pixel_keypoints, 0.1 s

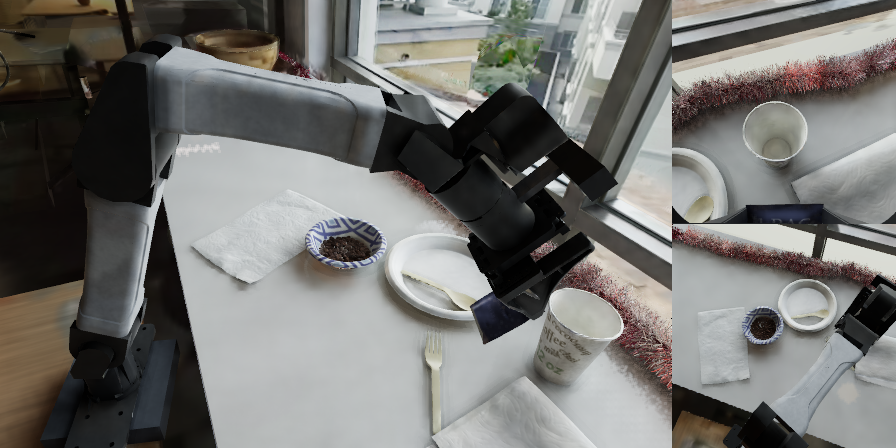R 218 79 497, 73 54 41, 4 57 -82, 63. Camera 507, 4 -82 -58

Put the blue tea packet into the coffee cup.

R631494496686537486715603493
